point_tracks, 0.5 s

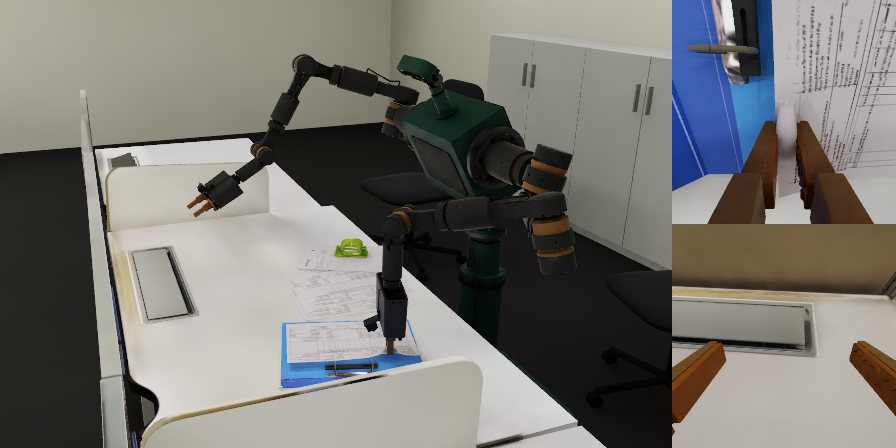R -435 -45 2110, -79 59 -16, -42 -32 85, 72. L 117 268 1496, 0 94 34, -7 -34 94, 8. Camera 812, 0 -94 -34
0: (226.3, 186.4, 2.129)
1: (198.2, 213.8, 2.071)
2: (191.0, 204.8, 2.149)
10: (391.2, 297.4, 1.455)
11: (388.6, 343.9, 1.509)
12: (390.5, 350.5, 1.482)

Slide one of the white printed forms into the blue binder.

0: (226.3, 186.5, 2.129)
1: (198.2, 213.9, 2.071)
2: (191.0, 204.9, 2.149)
10: (389.8, 307.2, 1.458)
11: (387.9, 354.1, 1.509)
12: (389.3, 358.9, 1.490)
